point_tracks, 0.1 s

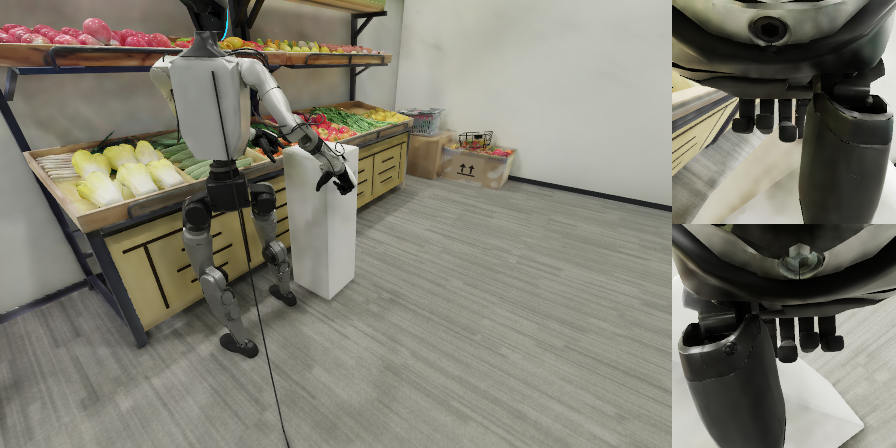R -26 -151 1216, -55 35 76, 78 -10 61, 96, tips -28 55 190, -27 168 196, -32 92 126, -46 99 117, -68 102 119. L -247 -300 1302, 82 56 -14, -42 42 -80, 99, tips -66 -52 183, -69 -167 190, -57 -90 120, -69 -97 107, -91 -102 104. Camera 694, 0 -88 -48
0: (346.3, 173.4, 1.125)
1: (318.1, 187.8, 1.181)
2: (340.5, 187.2, 1.252)
3: (-0.028, 0.055, 0.190)
4: (-0.027, 0.168, 0.196)
5: (-0.032, 0.092, 0.126)
6: (-0.046, 0.099, 0.117)
7: (-0.068, 0.102, 0.119)
10: (259.1, 142.2, 1.319)
11: (272.2, 159.5, 1.255)
12: (287.7, 153.2, 1.350)
13: (-0.066, -0.052, 0.183)
14: (-0.069, -0.167, 0.190)
15: (-0.057, -0.090, 0.120)
16: (-0.069, -0.097, 0.107)
17: (-0.091, -0.102, 0.104)

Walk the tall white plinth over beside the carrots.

0: (341.9, 182.9, 1.155)
1: (314.8, 198.3, 1.204)
2: (336.7, 198.0, 1.277)
10: (260.2, 142.3, 1.316)
11: (272.8, 159.4, 1.249)
12: (288.9, 153.2, 1.343)
